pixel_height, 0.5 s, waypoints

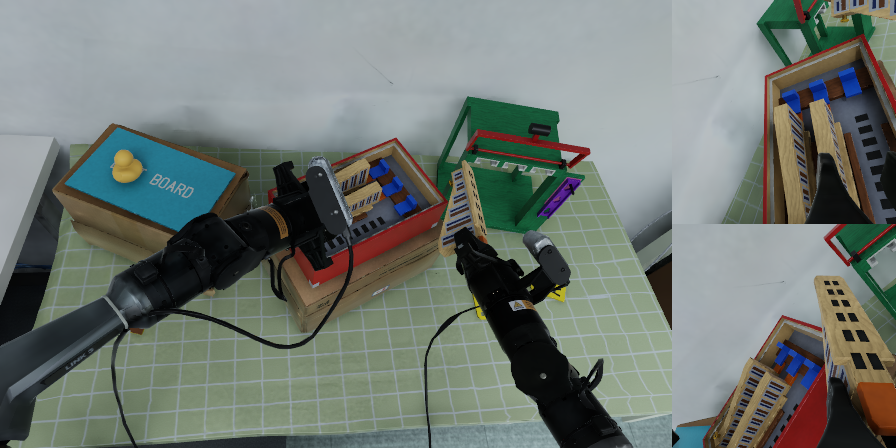R 243 568 317, -14 34 93, 69 71 -16, 18. L 45 543 353, 59 51 62, 42 47 -78, 31. Camera 849, 8 86 51, 100 -9 0

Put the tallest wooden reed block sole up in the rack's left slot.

R484259198507504421486 L337192272440491493499
